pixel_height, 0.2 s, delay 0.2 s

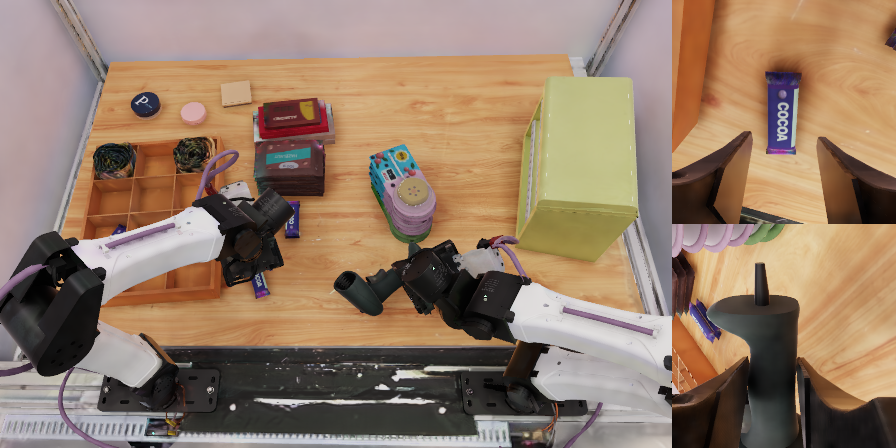R 92 854 372, -15 70 70, 44 68 -59, 35. L -177 883 400, -15 91 38, 94 0 35, 48. Camera 936, -3 88 48, 100 3 0

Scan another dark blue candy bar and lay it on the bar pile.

R405273082500500500465 L257275017500503500501
